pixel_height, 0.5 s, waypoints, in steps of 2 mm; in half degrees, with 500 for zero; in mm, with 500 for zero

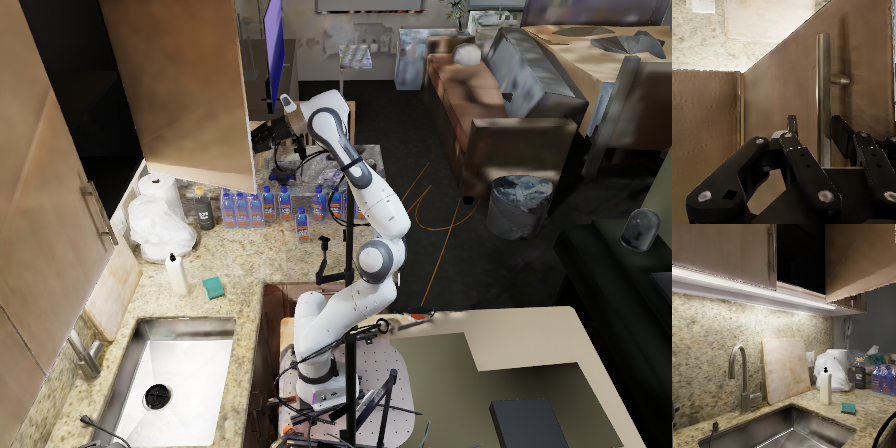R -288 756 1313, -91 40 -14, 15 -1 -99, 33. Camera 1626, 0 63 78, 100 0 0

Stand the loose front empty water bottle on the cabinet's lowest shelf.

R259144436500506501499
